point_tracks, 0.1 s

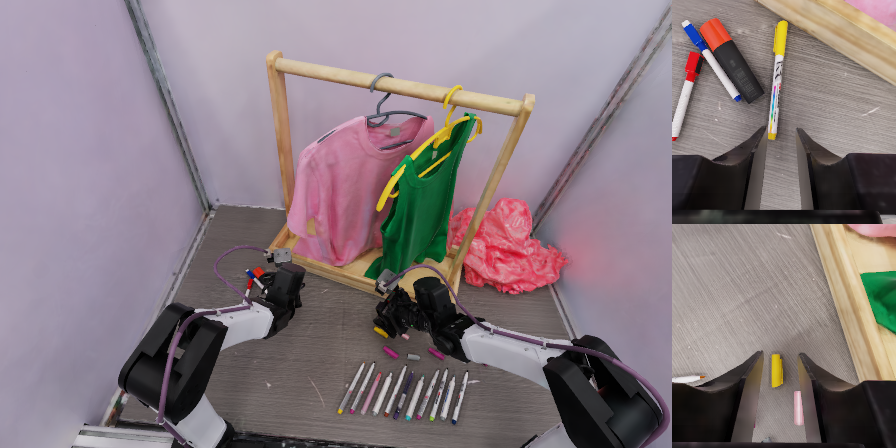R 114 232 858, -66 -2 75, 60 -61 51, 32. L -140 193 929, -13 -16 98, 99 -12 11, 28. Camera 864, 1 -69 -73
0: (420.3, 326.8, 0.768)
1: (374.9, 322.5, 0.845)
2: (385.7, 307.4, 0.871)
10: (284.6, 311.9, 0.812)
11: (294.2, 292.6, 0.932)
12: (276.9, 295.1, 0.926)

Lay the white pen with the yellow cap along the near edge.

0: (420.2, 326.7, 0.768)
1: (374.9, 322.6, 0.845)
2: (385.8, 307.3, 0.872)
10: (284.1, 308.6, 0.821)
11: (295.2, 289.6, 0.941)
12: (278.0, 291.7, 0.937)
